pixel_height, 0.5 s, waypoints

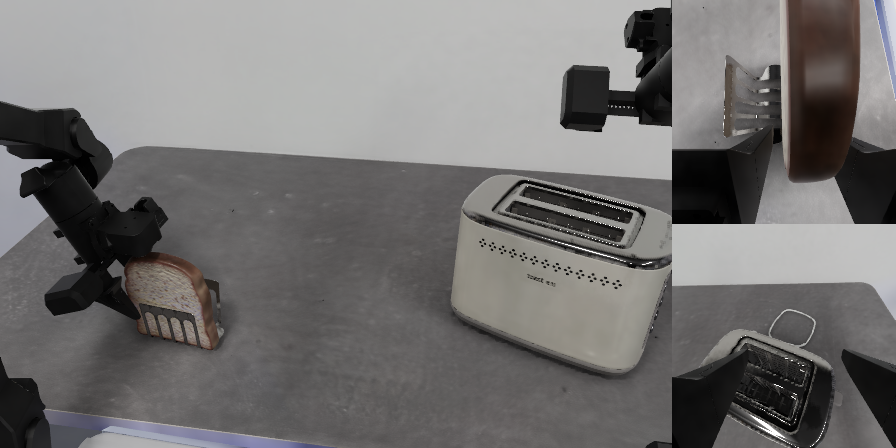R 333 245 635, 14 63 76, 98 0 -18, 86. L -251 481 629, 41 91 -4, -29 9 -95, 42. Camera 547, 0 50 86, 100 0 0

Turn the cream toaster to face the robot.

R637126302 L139298069500500500538
